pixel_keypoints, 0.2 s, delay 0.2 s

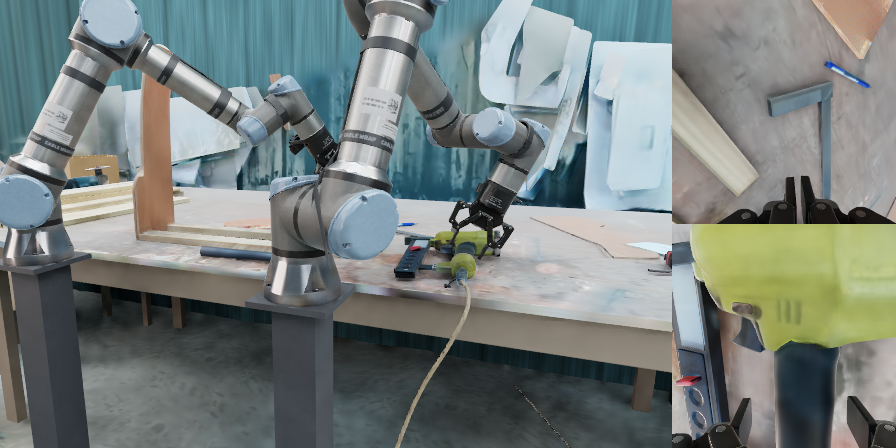R 307 61 1166, -44 87 21, 87 47 -16, 71. L 26 -120 1379, 53 74 41, 61 -67 43, 8. Camera 328, 0 -98 -20

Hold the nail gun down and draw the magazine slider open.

R652476501617534498637550504 L516395438543453405536459414
